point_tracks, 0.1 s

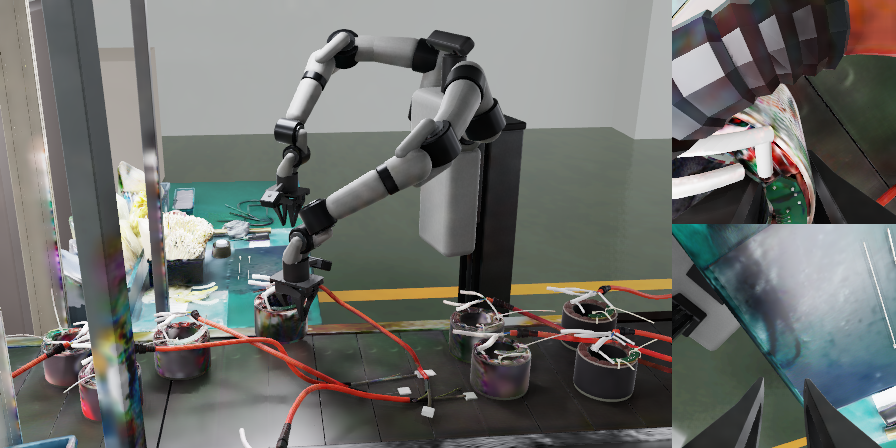R -126 -6 2049, 1 94 35, -90 -15 41, 25. L -83 199 1688, 2 94 34, 84 17 -52, 25. Camera 851, 0 -94 -34
0: (287.3, 178.5, 2.007)
1: (296.0, 223.1, 2.040)
2: (281.1, 220.7, 2.058)
10: (296.0, 264.5, 1.646)
11: (306.4, 317.6, 1.676)
12: (289.7, 312.7, 1.699)

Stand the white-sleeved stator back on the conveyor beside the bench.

0: (287.4, 178.5, 2.007)
1: (296.3, 223.2, 2.040)
2: (281.0, 220.7, 2.058)
10: (298.8, 272.2, 1.611)
11: (304.3, 324.8, 1.647)
12: (296.5, 322.6, 1.657)
